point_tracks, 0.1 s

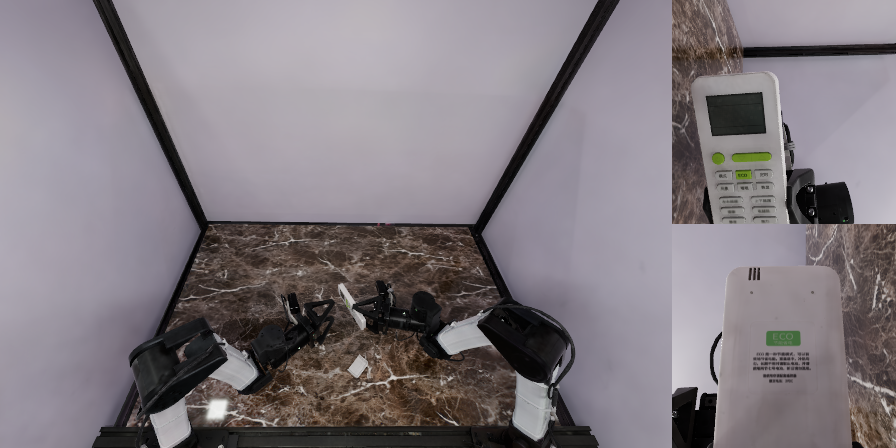R 61 251 813, -98 -10 19, 7 70 71, 55. L -16 242 779, 76 -46 46, 2 -70 -72, 94. Camera 874, 3 -69 -72
0: (400.2, 318.9, 0.790)
1: (357.2, 305.4, 0.787)
2: (357.6, 318.0, 0.840)
10: (293.6, 340.5, 0.724)
11: (330.1, 301.9, 0.738)
12: (330.0, 321.6, 0.820)

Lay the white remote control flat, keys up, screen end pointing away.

0: (403.2, 315.9, 0.779)
1: (360.7, 302.8, 0.768)
2: (358.7, 313.8, 0.814)
10: (293.6, 340.5, 0.724)
11: (330.1, 301.8, 0.738)
12: (330.0, 321.7, 0.820)
